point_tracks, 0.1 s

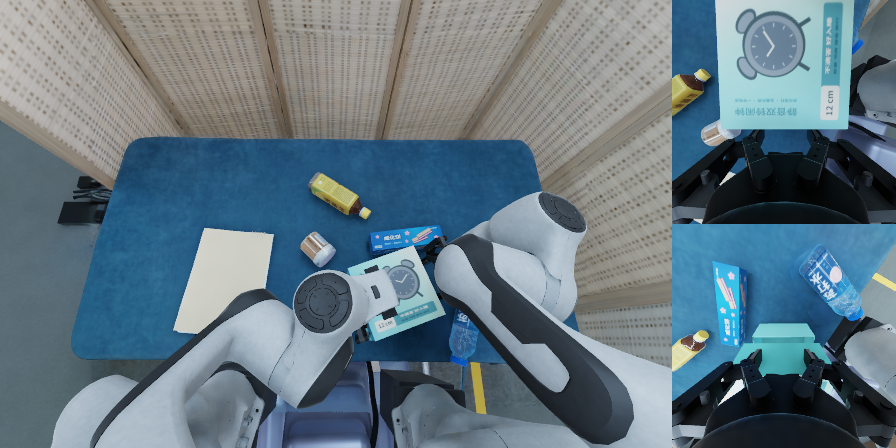R 220 125 677, -24 43 87, 34 88 -34, 67. L 43 184 656, 18 28 94, 34 88 -33, 66. Camera 857, 1 -36 -93
0: (465.1, 261.6, 0.573)
1: (424.0, 261.2, 0.692)
2: (441.1, 296.9, 0.662)
10: (347.8, 306.0, 0.543)
11: (362.6, 326.8, 0.641)
12: (348.5, 288.6, 0.670)

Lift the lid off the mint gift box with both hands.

0: (461.0, 236.0, 0.598)
1: (421.0, 241.6, 0.715)
2: (438.0, 274.9, 0.683)
10: (368.6, 269.2, 0.555)
11: (382.0, 295.0, 0.653)
12: (367.6, 258.9, 0.682)
